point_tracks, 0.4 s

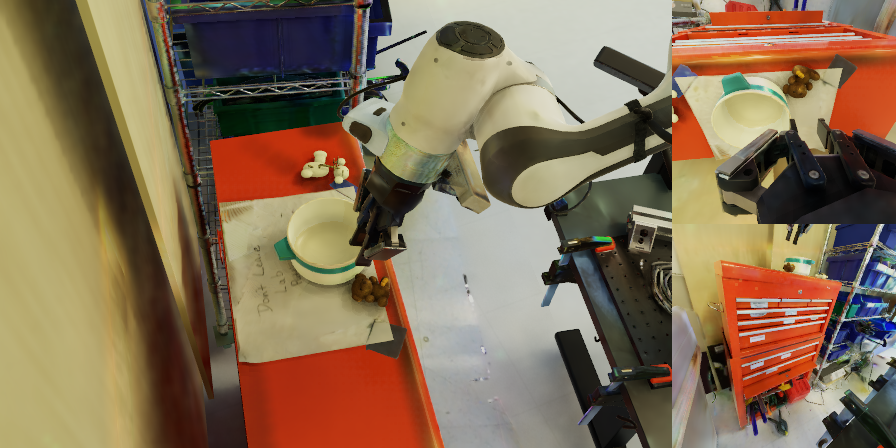R 35 34 1034, -31 65 69, 16 75 -64, 31. Camera 1296, 0 -58 -81
0: (394.5, 187.7, 0.952)
1: (358.7, 234.6, 1.051)
2: (365.5, 264.0, 1.018)

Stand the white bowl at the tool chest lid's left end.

0: (383.4, 186.6, 0.951)
1: (349.2, 228.0, 1.054)
2: (356.8, 258.5, 1.025)
